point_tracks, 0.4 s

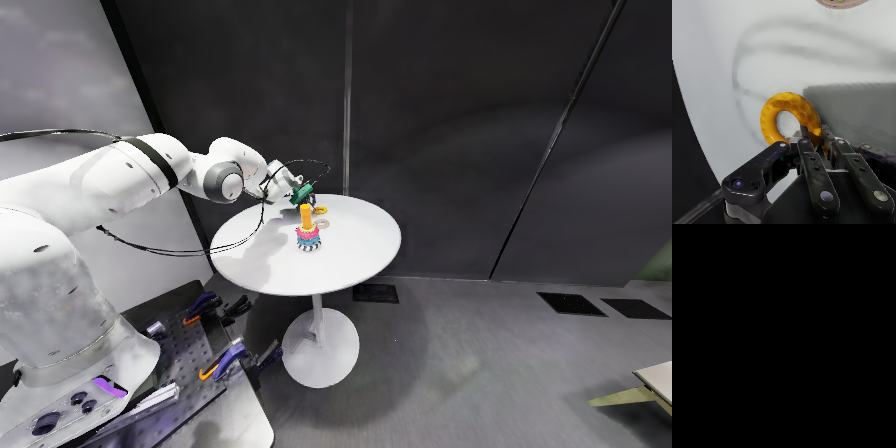R -129 -78 1128, 53 60 60, -74 67 -2, 14. Camera 498, -1 -87 -49
0: (300.5, 196.4, 1.055)
1: (315.9, 208.5, 1.128)
2: (311.5, 212.5, 1.127)

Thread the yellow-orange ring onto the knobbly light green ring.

0: (299.6, 191.2, 1.035)
1: (314.4, 204.8, 1.107)
2: (311.8, 207.1, 1.107)
